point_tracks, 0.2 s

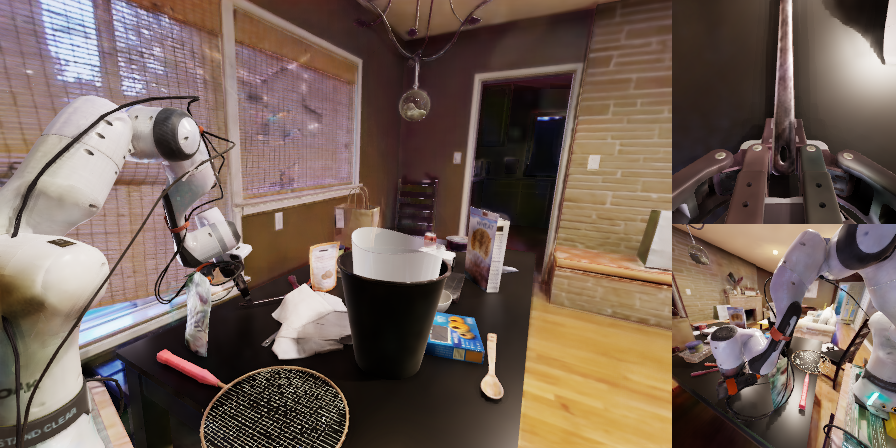R -306 266 1147, 30 89 34, 44 19 -88, 17. Camera 532, 1 -98 -21
0: (234.4, 271.1, 1.107)
1: (247.4, 297.9, 1.164)
2: (249.5, 302.0, 1.131)

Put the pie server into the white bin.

0: (233.1, 265.3, 1.094)
1: (246.1, 294.4, 1.141)
2: (247.3, 296.4, 1.123)
